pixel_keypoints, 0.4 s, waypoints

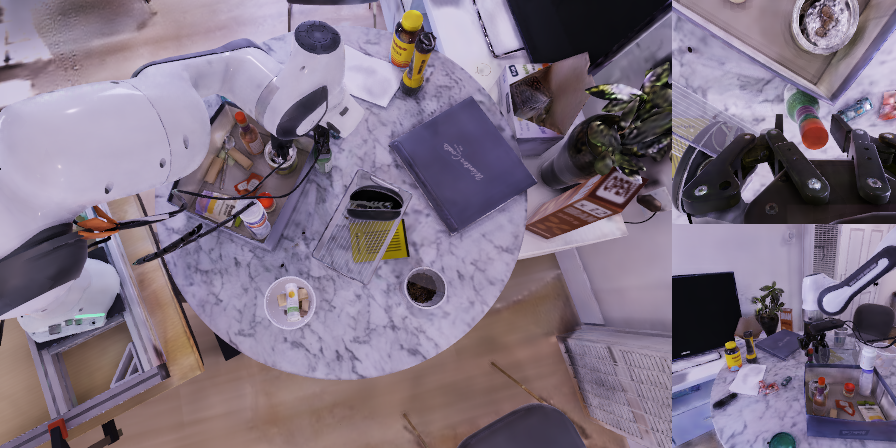R -36 -197 846, -3 23 97, -11 -97 22, 52. Camera 942, 0 -22 -98

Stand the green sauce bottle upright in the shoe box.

R484339503487383510487372496
